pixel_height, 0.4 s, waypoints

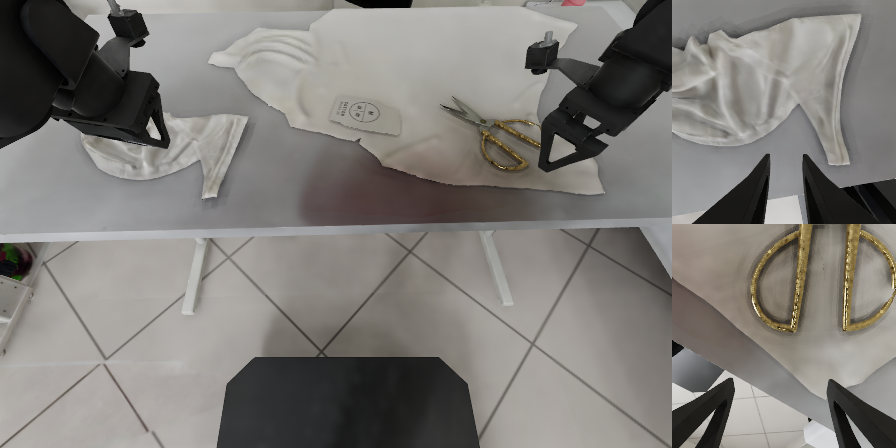R 306 302 287, 1 100 0, 77 0 64, 72. L -246 289 296, 4 97 26, 98 1 -19, 26. Base. Camera 372, 0 87 50, 100 0 0

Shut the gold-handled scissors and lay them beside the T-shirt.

R563150070500500500499 L153139083500500500499 B519502500
